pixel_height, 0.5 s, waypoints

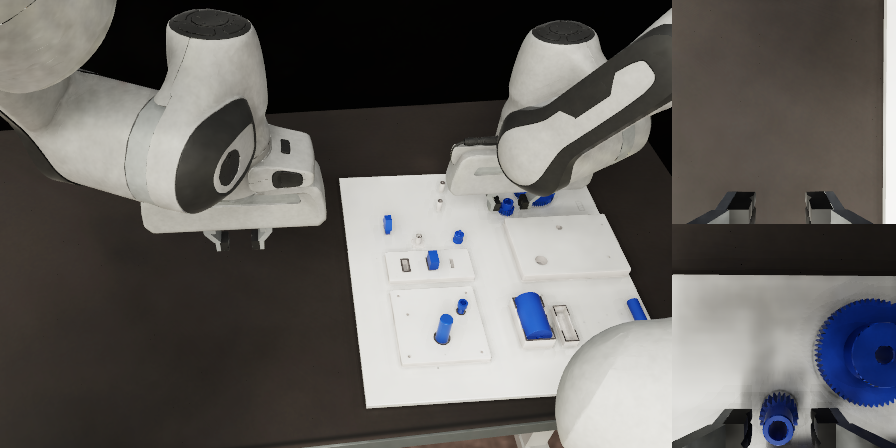R 270 681 665, 0 100 0, 100 0 9, 33. L -100 579 497, 0 100 0, 100 0 8, 27. Camera 708, 2 74 67, 100 -2 0

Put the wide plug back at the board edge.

R503195059500501501501 L240240129500500500501
